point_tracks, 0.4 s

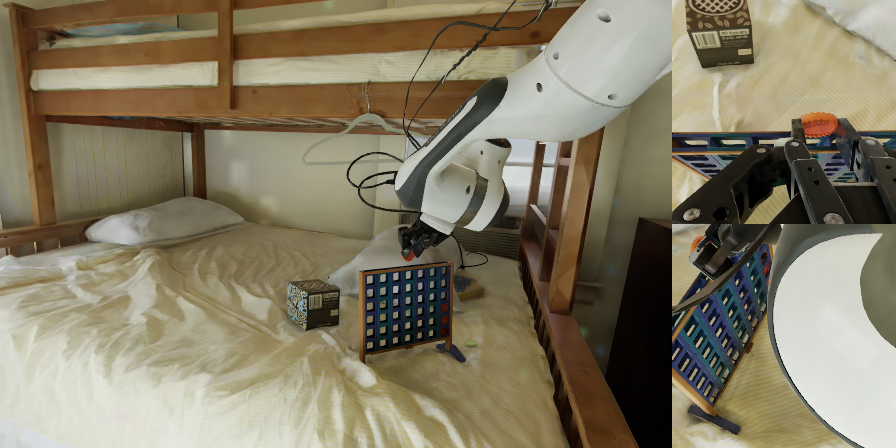R 180 67 891, -26 63 73, 92 -6 38, 29. Camera 609, 4 -98 -20
0: (434.1, 220.0, 0.804)
1: (402.6, 253.1, 0.882)
2: (420.1, 251.3, 0.900)

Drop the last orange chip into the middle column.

0: (434.5, 221.4, 0.802)
1: (408.0, 254.0, 0.886)
2: (415.1, 253.3, 0.893)
